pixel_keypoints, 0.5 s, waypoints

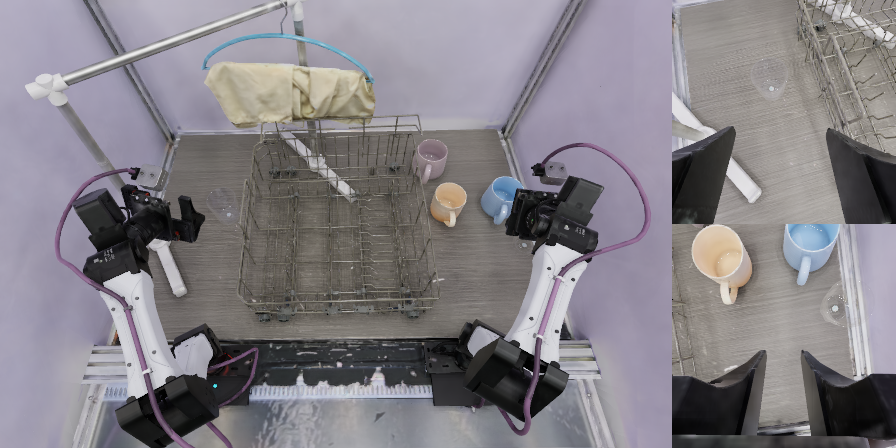R 412 -4 831, 11 -28 95, 99 12 -8, 36. L -342 -26 811, 23 -54 81, 97 20 -14, 89. Camera 953, -2 -50 -87

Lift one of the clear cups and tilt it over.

R705519650679495631699499627 L311530500368490500324475500
